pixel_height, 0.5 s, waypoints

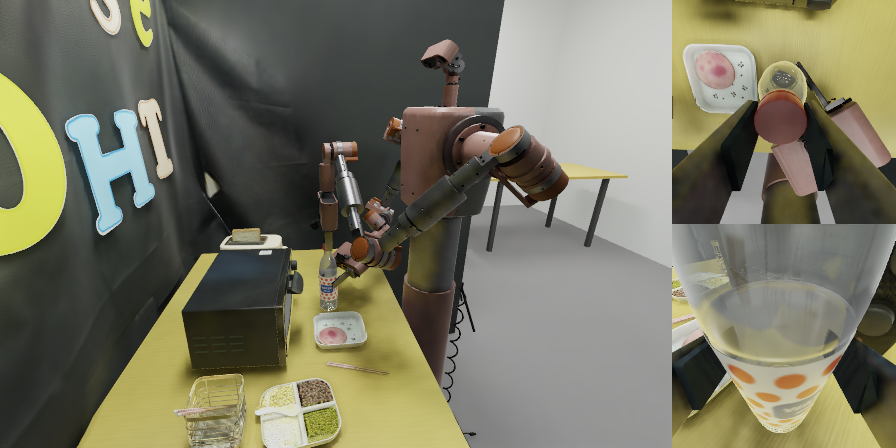R -24 546 953, -69 37 -62, -67 0 74, 58. L -25 418 951, 1 100 -1, -14 1 99, 29. Camera 652, 0 34 94, 100 0 0

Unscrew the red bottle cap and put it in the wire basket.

R329280106500500500497 L308228333501501501496
